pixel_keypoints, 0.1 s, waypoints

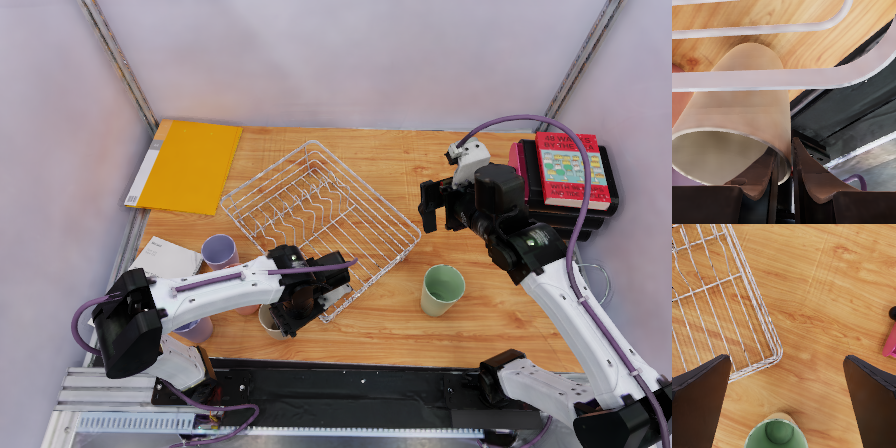R 209 -43 833, -28 -45 85, 94 -29 16, 84. L -103 218 886, -2 49 87, 59 71 -38, 7. Camera 974, -1 -52 -86

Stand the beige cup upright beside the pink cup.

R641509500581479499631456501 L444631512453662513447650510
